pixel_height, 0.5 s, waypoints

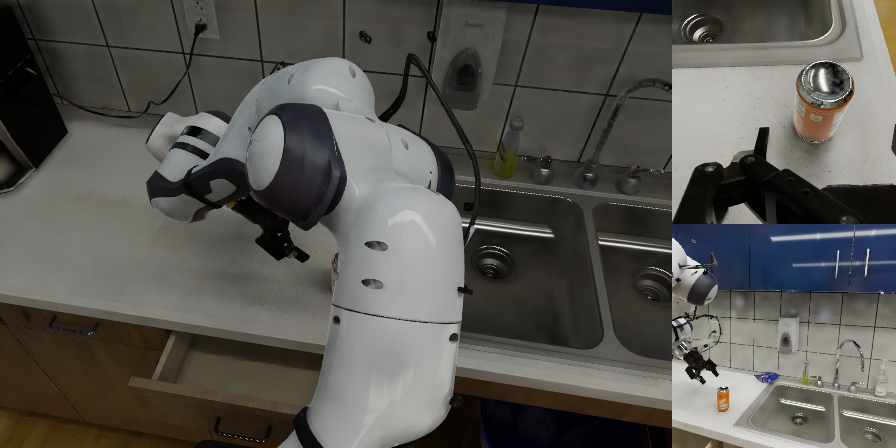R -46 795 681, 73 67 -13, -17 0 -98, 86. Camera 1115, 0 74 67, 100 0 0

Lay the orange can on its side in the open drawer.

R335261281
